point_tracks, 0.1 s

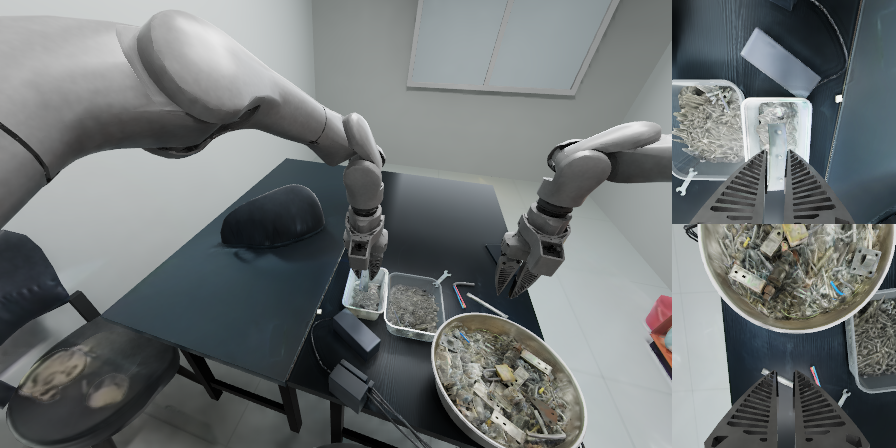R 423 166 675, 0 81 59, -94 -21 27, 20. L 80 136 734, 8 70 71, -97 -10 22, 24. Base. Camera 669, 0 -81 -59
0: (526.2, 255.1, 0.604)
1: (515.1, 292.9, 0.670)
2: (497.0, 288.4, 0.681)
10: (365.2, 245.5, 0.649)
11: (357.5, 273.0, 0.739)
12: (373.6, 275.3, 0.729)
base: (0.000, 0.000, 0.000)

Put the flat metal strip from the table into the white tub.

0: (526.2, 255.0, 0.604)
1: (515.3, 292.8, 0.669)
2: (496.7, 288.2, 0.681)
10: (367.0, 245.4, 0.647)
11: (359.9, 273.2, 0.736)
12: (374.4, 275.2, 0.728)
base: (0.000, 0.000, -0.001)
